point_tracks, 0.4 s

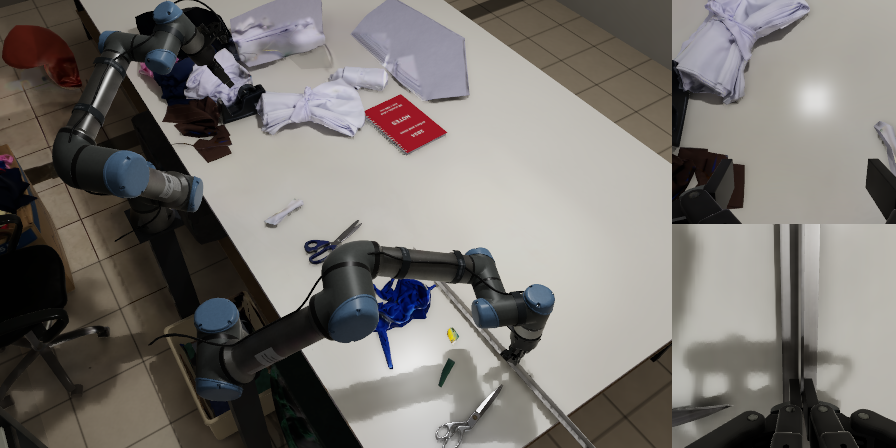R 511 388 1645, 3 67 74, 86 -40 33, 4. L -355 -469 1867, 40 39 83, 52 65 -55, 88. Camera 1566, 0 -63 -77
0: (524.1, 338.1, 1.556)
1: (512.1, 362.0, 1.641)
2: (518.4, 358.1, 1.649)
10: (204.5, 55.6, 1.768)
11: (233.3, 87.6, 1.838)
12: (219.4, 70.7, 1.897)

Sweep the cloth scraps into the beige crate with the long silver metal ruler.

0: (517.0, 345.3, 1.541)
1: (506.0, 369.0, 1.627)
2: (510.9, 365.1, 1.634)
